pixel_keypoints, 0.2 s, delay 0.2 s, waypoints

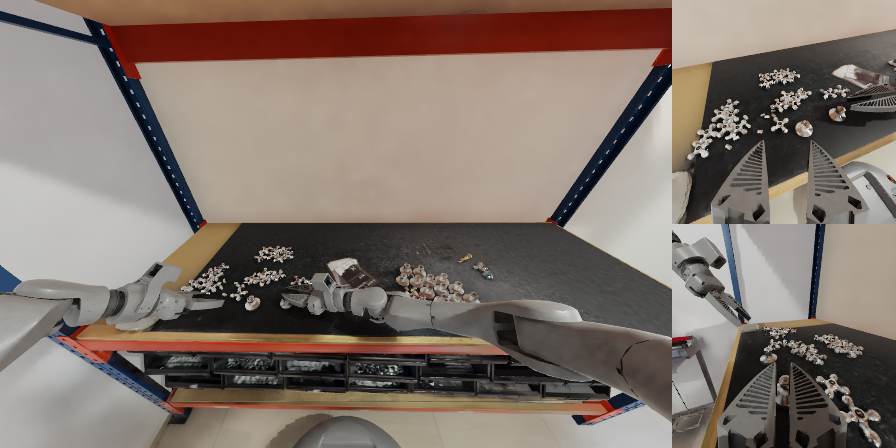R -180 257 701, -89 7 45, 36 -50 79, 22. L -419 250 626, 26 33 91, 93 18 -33, 75. Base. Camera 665, -2 -85 -53

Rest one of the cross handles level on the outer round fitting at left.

R487599495456603489463587502 L354606543398615526380598536 B500500499
